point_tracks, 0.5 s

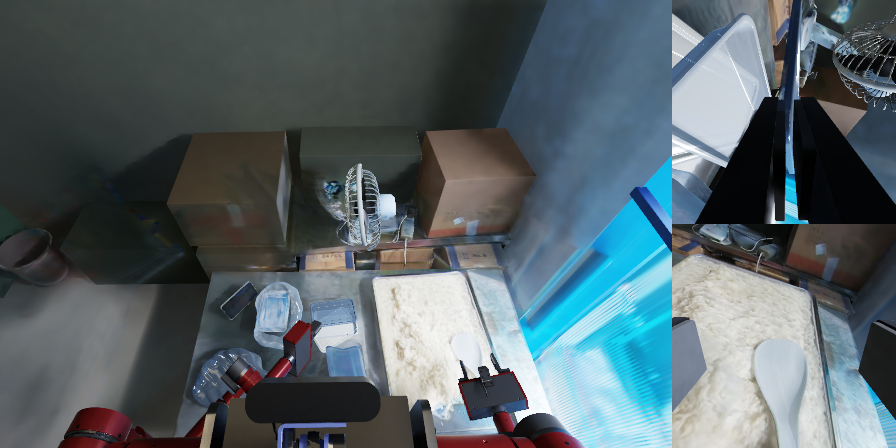R 410 402 1036, 0 -47 88, 95 -29 -15, 78. L -65 335 1176, 49 -43 76, 3 -86 -51, 4. Camera 1274, 0 -63 -77
0: (494.2, 401.0, 0.930)
1: (461.1, 367.3, 1.043)
2: (495.2, 359.5, 1.028)
10: (294.8, 352.2, 1.085)
11: (316.0, 323.8, 1.170)
12: (316.0, 329.0, 1.182)

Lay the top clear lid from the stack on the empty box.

10: (295.5, 354.2, 1.087)
11: (316.6, 326.3, 1.173)
12: (316.5, 330.8, 1.184)
